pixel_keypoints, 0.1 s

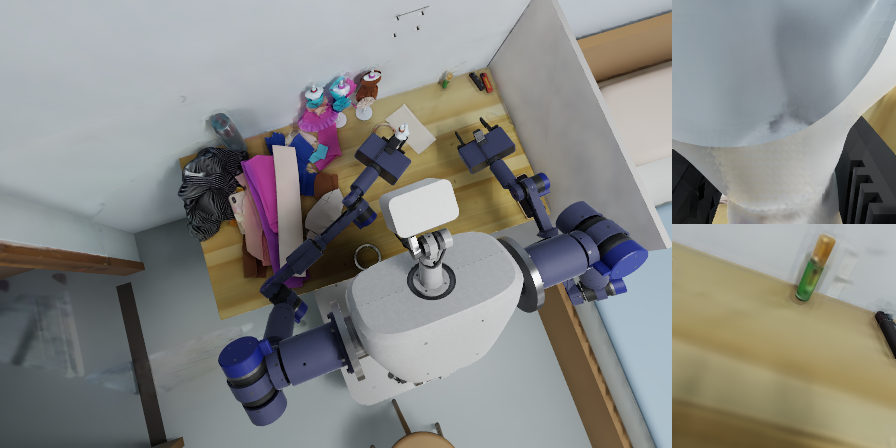R 448 -320 1314, -32 -80 51, 86 -47 -21, 82. L 203 -272 1234, 57 -71 41, 79 60 -7, 26. Camera 1359, 0 -18 -98

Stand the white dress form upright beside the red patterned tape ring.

R651395500619369500647345500 L544409503569377503559367503
